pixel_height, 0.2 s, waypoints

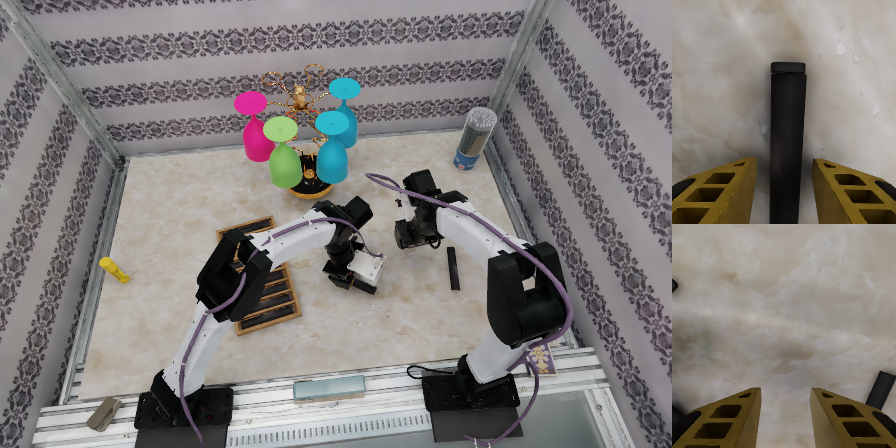R 181 849 485, -7 95 29, 97 -1 25, 30. L 35 911 410, 26 95 -15, -45 -2 -89, 34. Camera 933, 0 85 53, 100 0 0

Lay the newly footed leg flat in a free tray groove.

R411238084500500500501 L351278016501502500501
